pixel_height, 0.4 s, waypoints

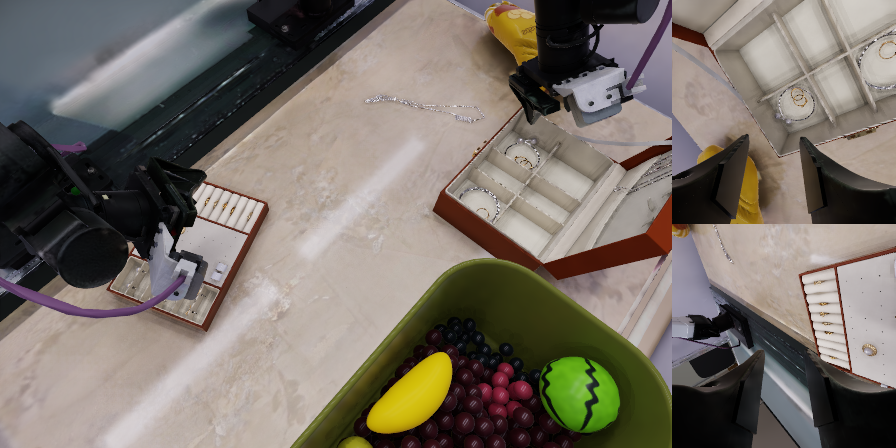R -183 497 295, 64 64 43, -46 76 -45, 39. L 315 500 434, 35 87 -35, -93 27 -26, 50. Camera 622, 0 89 45, 100 0 0

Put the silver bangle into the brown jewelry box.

R194193125500500500501 L533096150484475514501
